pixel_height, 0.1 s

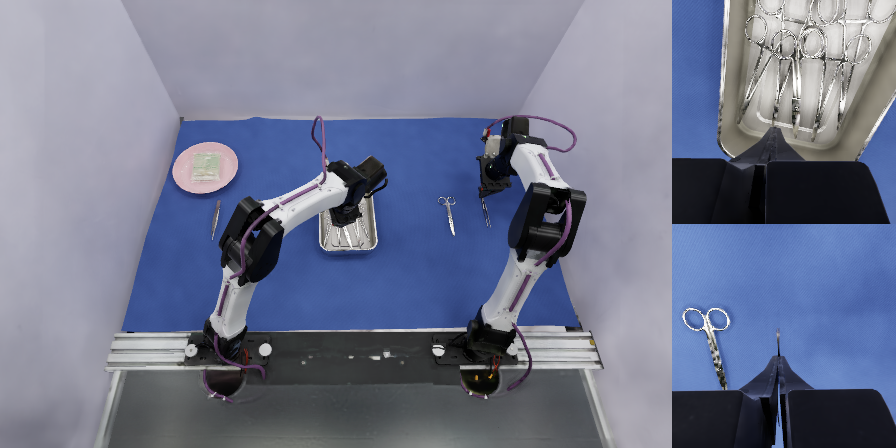R 438 883 605, -2 94 33, 100 1 3, 2. L 25 870 495, -13 92 36, 96 3 27, 0. Camera 952, 1 87 49, 100 -2 0

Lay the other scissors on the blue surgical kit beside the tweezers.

R482192069500500500498 L341224085501498499500
